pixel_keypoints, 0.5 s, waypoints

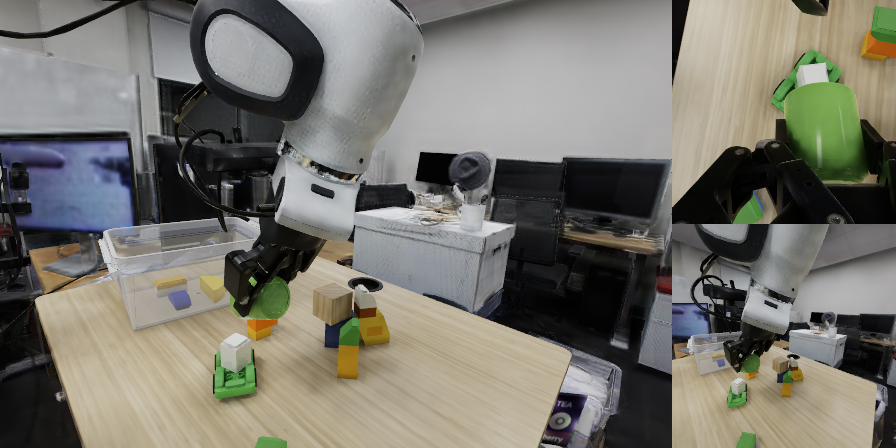R -97 95 418, -41 77 49, 58 -19 79, 53. Camera 356, 5 -97 -23

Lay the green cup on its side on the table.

R602708385518761476533740401
